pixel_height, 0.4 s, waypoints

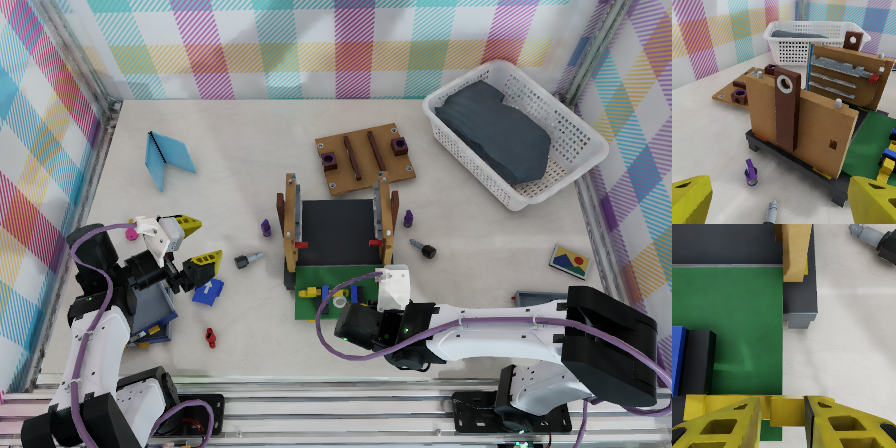R 83 896 339, -3 76 65, 100 0 4, 21. L -236 776 417, 78 20 59, 60 0 -80, 69. Camera 967, -1 87 50, 100 1 0

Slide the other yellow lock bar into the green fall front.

R376306072501501499500 L206241191500500500501
